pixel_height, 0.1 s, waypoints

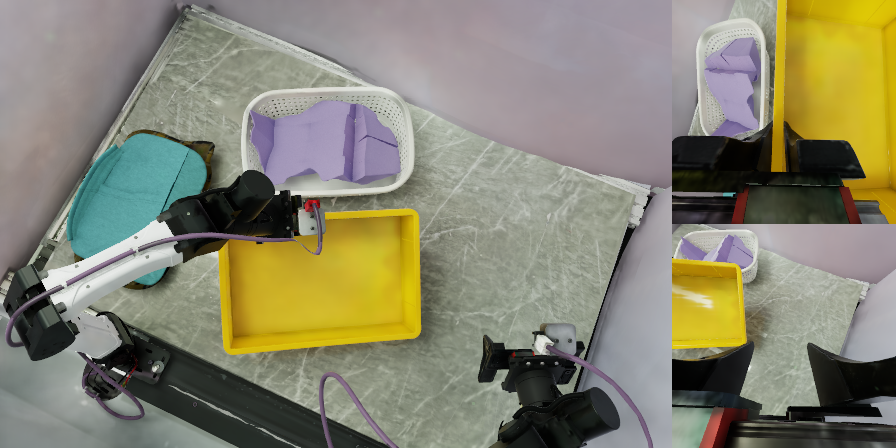R 292 981 96, -2 44 90, 100 2 2, 86. L -78 1052 325, 68 69 25, 8 27 -96, 13. Camera 1241, 0 96 29, 100 0 0

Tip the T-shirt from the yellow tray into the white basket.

R515340260500501501500 L294232102463501499487
